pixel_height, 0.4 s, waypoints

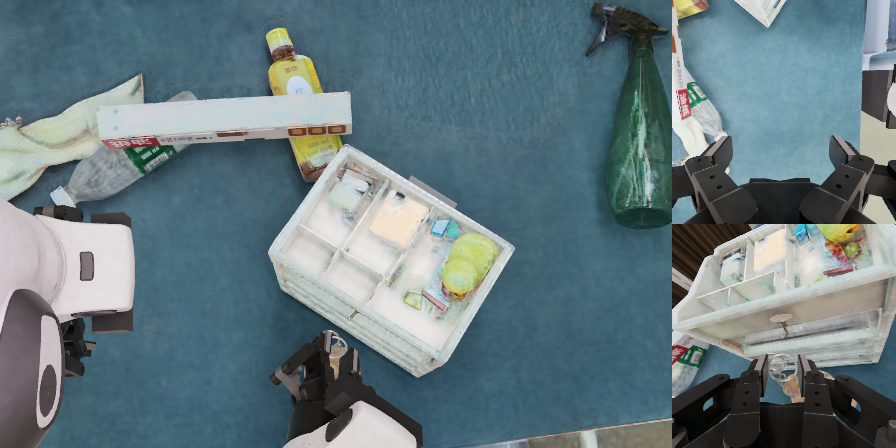R -1 896 62, 6 73 68, 77 40 -50, 26. L -236 795 109, 1 100 4, 6 4 -100, 85. Camera 1110, 0 98 22, 100 0 0

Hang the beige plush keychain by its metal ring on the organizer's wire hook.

R342343209501501499474
